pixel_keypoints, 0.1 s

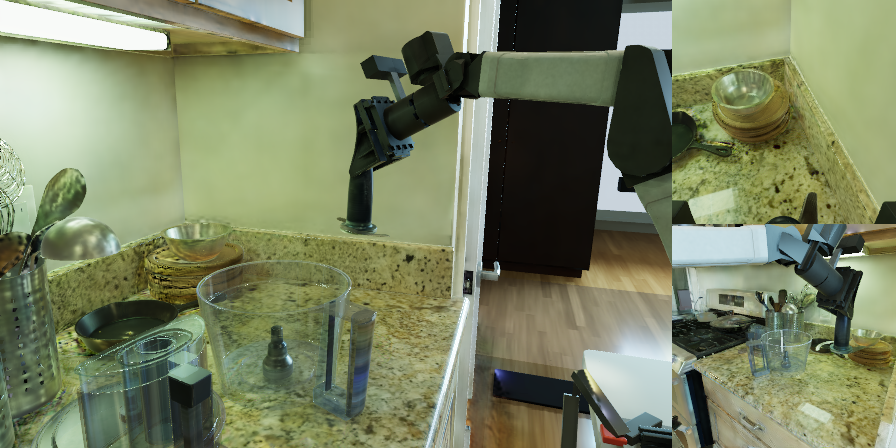R 43 -90 846, -73 31 62, 59 -18 79, 35. Camera 378, 0 -97 -24

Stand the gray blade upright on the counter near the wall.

R584403533523443547530441514
